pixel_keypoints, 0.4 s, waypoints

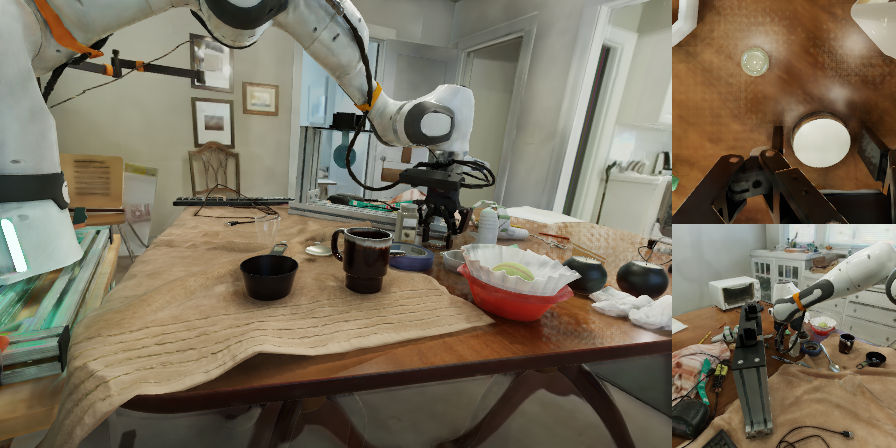R 243 43 795, -3 96 27, -72 -21 66, 55. Camera 210, 8 -97 -22

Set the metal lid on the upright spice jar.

R606453500606529519594524482
